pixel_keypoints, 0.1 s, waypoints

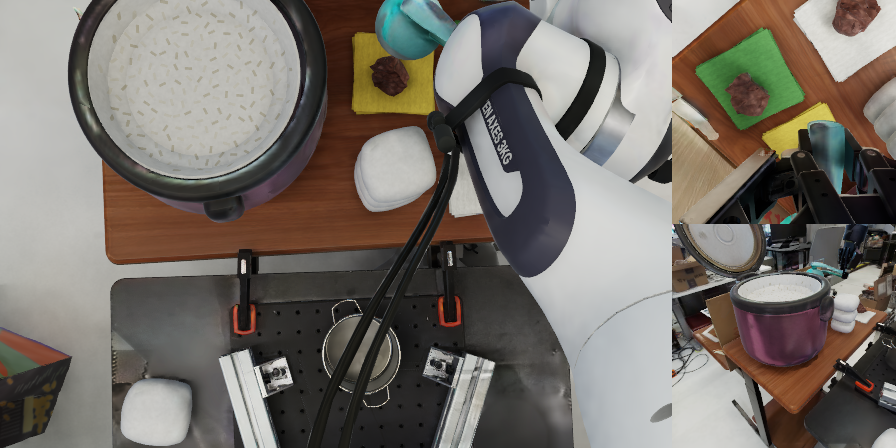R 183 -162 863, -18 0 98, -52 85 -10, 25. Camera 1003, 2 -7 -100

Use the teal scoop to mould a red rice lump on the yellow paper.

R712252492668273492658296495
